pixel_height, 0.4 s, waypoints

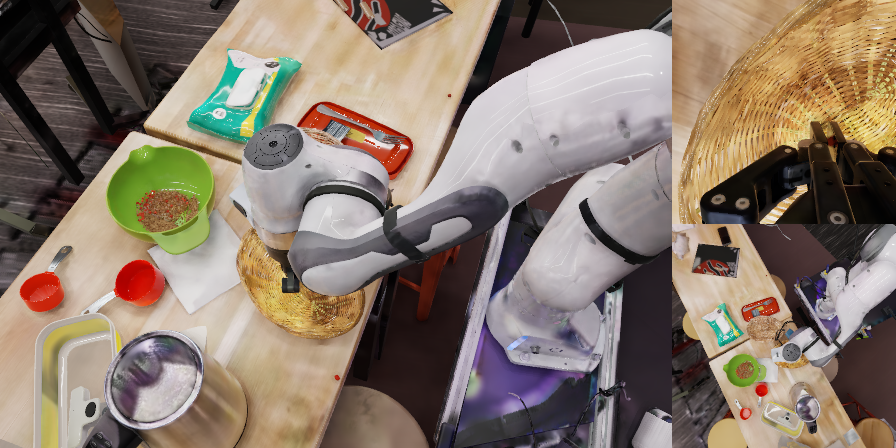R -73 819 393, 1 100 0, 2 0 -100, 8. Camera 848, 0 86 52, 100 1 0

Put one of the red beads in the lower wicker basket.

R294278029500501501492
